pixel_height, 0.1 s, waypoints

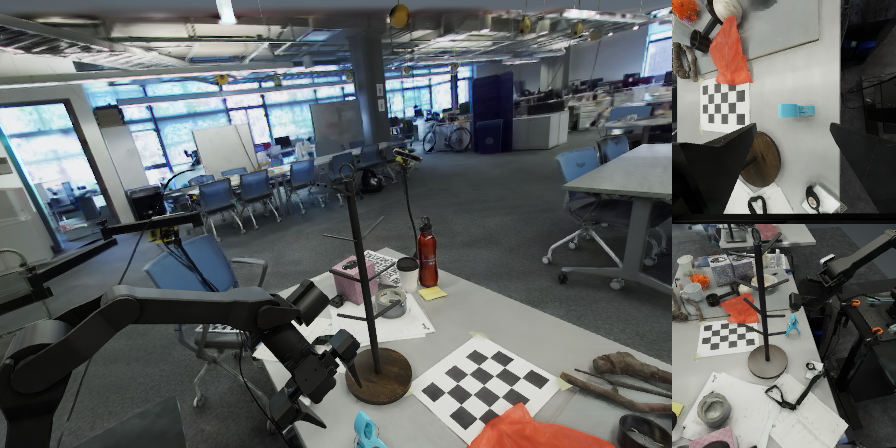R -71 479 414, 48 87 -10, -79 38 -48, 86. Camera 631, -5 32 95, 99 16 0

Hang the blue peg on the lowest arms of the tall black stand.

R344405143501501500494
